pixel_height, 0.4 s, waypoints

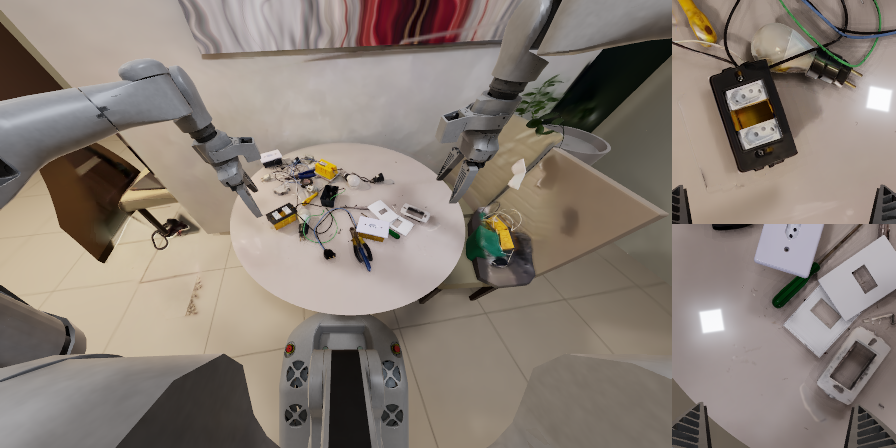R 329 367 438, 0 100 1, 0 -1 100, 93. L -277 452 471, 16 98 6, 35 0 -94, 119. Base. Head 0 51. Camera 625, 0 77 63, 100 1 0

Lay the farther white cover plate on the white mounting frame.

R447188257500500500501 L257202173500500500500 B520500500
